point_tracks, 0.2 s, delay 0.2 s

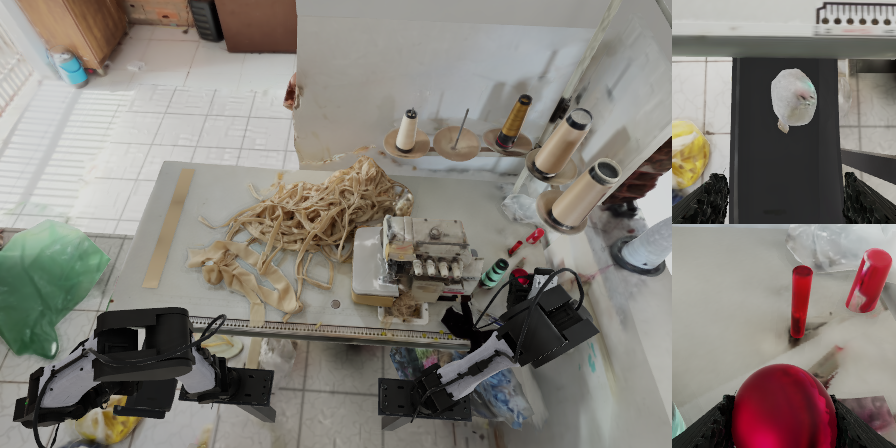R 483 143 1029, 4 -62 79, 100 5 -1, 42. L -457 313 887, 4 -3 100, 100 6 -4, 54. Camera 1000, 1 -52 -86
0: (536.8, 315.1, 0.934)
1: (508.4, 277.9, 1.029)
2: (532.1, 279.2, 1.028)
10: (99.8, 385.9, 0.767)
11: (150.0, 363.8, 0.886)
12: (117.9, 361.5, 0.888)

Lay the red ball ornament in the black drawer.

0: (540.2, 322.0, 0.917)
1: (512.1, 283.5, 1.011)
2: (533.8, 284.7, 1.011)
10: (98.9, 374.2, 0.761)
11: (151.6, 354.3, 0.877)
12: (119.9, 352.9, 0.884)
